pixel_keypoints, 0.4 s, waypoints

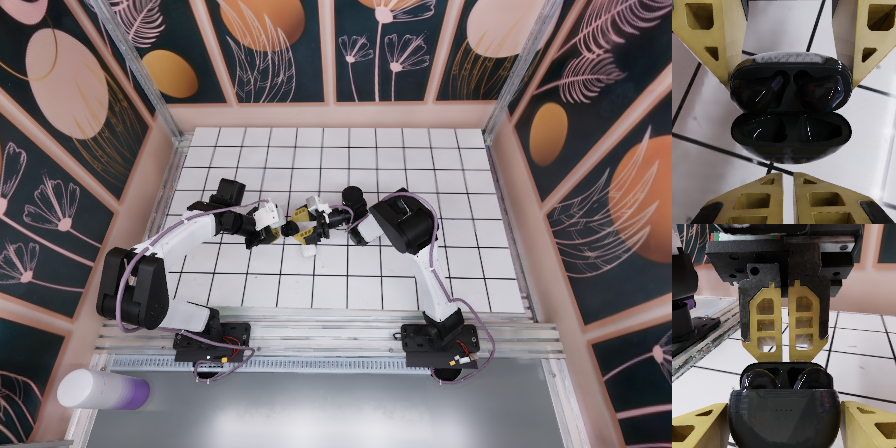R -116 12 968, -96 24 -11, -27 -82 50, 50. L -172 30 968, 63 23 74, 27 83 -49, 0. Camera 947, -2 -49 -87

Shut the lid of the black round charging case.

R500491500462519503457495497 L406499498442518498440509498
